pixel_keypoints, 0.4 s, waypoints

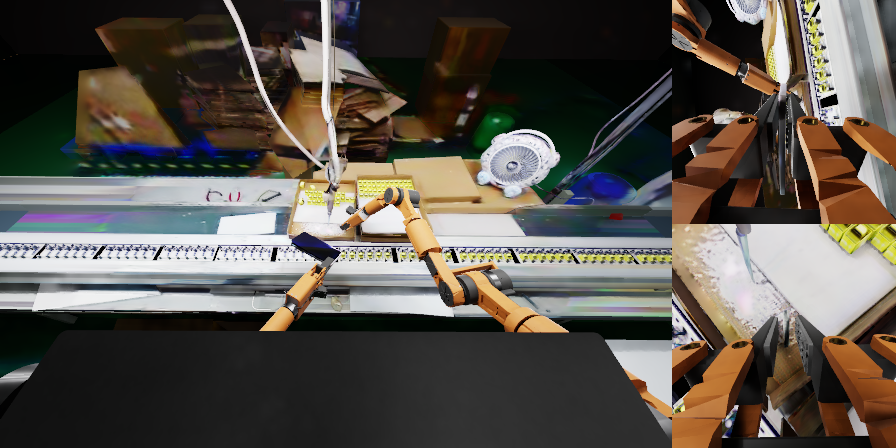R 37 7 962, -39 28 88, 65 -60 47, 18. L -23 121 705, 44 -44 78, -17 82 55, 7. Base. Camera 921, 1 -61 -79

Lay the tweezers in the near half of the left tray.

R552469371530492381537481391 L472597500492561496493556504 B500500500
